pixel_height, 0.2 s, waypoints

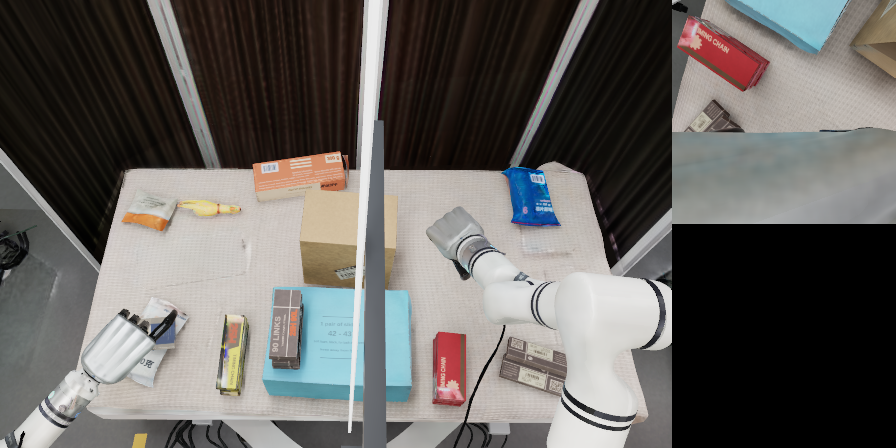R 211 973 467, 1 98 -17, -45 16 88, 67, tips -21 80 131, -34 135 145, -31 76 88, -43 78 70, -59 76 60. L -334 994 344, 35 76 55, 68 -61 41, 88, tips 2 72 139, 15 145 149, 19 75 87, 34 77 76, 49 78 63. Camera 1200, -1 87 49, 100 1 0

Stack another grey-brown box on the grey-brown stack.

R480271227499511499506t500500500i500500500m500500500 L156329206500500500502t500501499i500499500m500500500
